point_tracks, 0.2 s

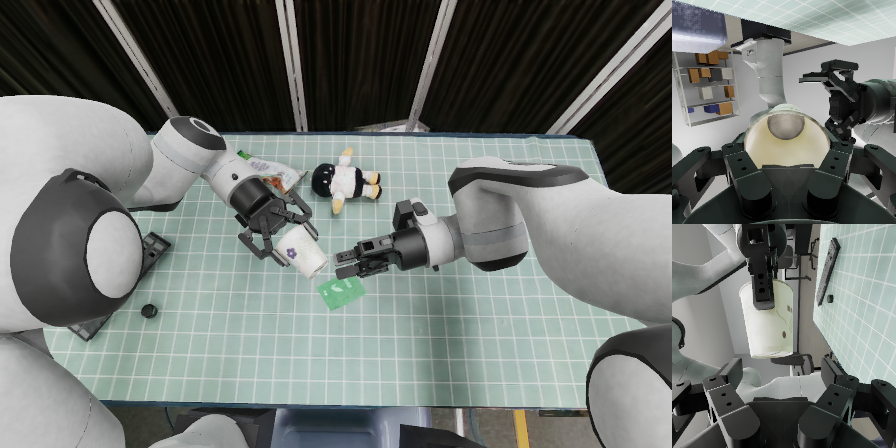R 6 79 665, -97 25 -6, 5 41 91, 78. L -69 44 666, 69 68 -24, 72 -65 23, 63. Camera 852, 0 -39 -92
0: (402.0, 250.7, 0.672)
1: (338.2, 258.3, 0.621)
2: (340.5, 274.8, 0.710)
10: (256.9, 204.2, 0.695)
11: (315.2, 233.1, 0.675)
12: (281.5, 263.2, 0.656)

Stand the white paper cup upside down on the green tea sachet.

0: (401.3, 249.9, 0.672)
1: (338.8, 256.3, 0.615)
2: (338.2, 272.0, 0.705)
10: (259.6, 204.9, 0.709)
11: (316.7, 232.3, 0.687)
12: (283.3, 261.3, 0.663)
